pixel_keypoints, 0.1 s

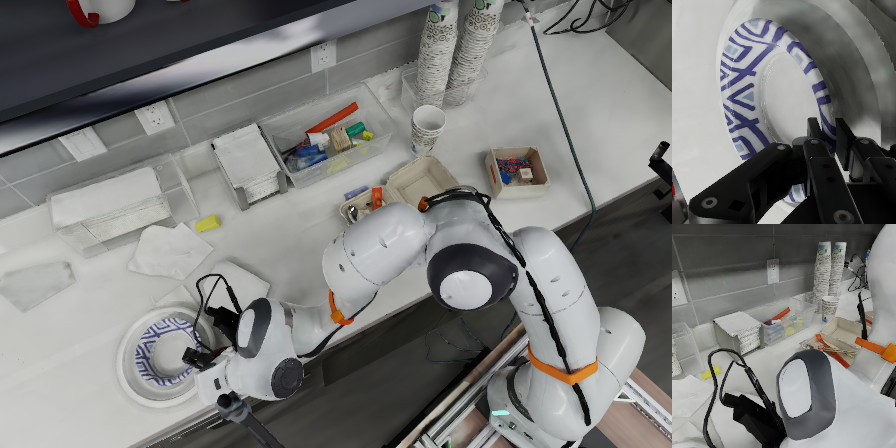R -321 307 1056, -70 12 71, 65 51 56, 15. Camera 1119, 1 -46 -89

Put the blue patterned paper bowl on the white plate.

R385712502353700504362708501
